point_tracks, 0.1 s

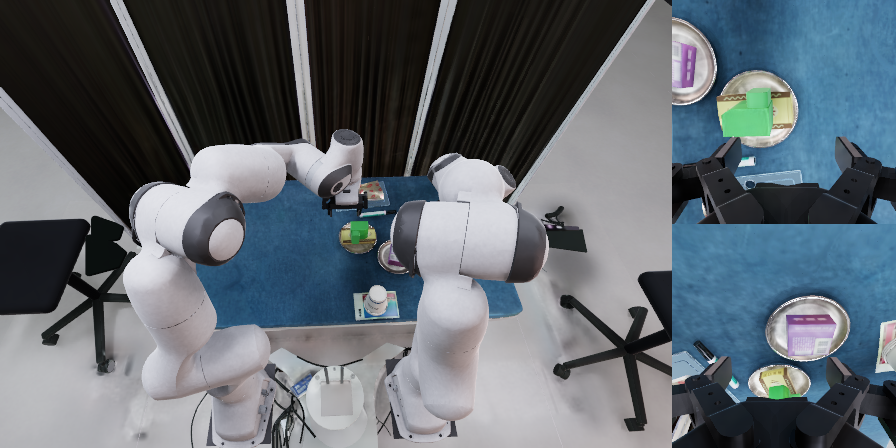R 289 17 1140, -43 42 80, -22 81 -54, 82. L 27 -36 1140, 0 55 84, -100 2 -1, 80. Camera 1102, -1 -56 -83
0: (450.1, 212.9, 1.044)
1: (426.0, 216.6, 1.168)
2: (423.3, 242.3, 1.112)
10: (345.3, 189.9, 1.040)
11: (329.1, 213.3, 1.139)
12: (359.7, 212.8, 1.140)

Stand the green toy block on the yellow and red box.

10: (344.7, 191.2, 1.032)
11: (328.8, 215.1, 1.132)
12: (359.6, 214.4, 1.132)
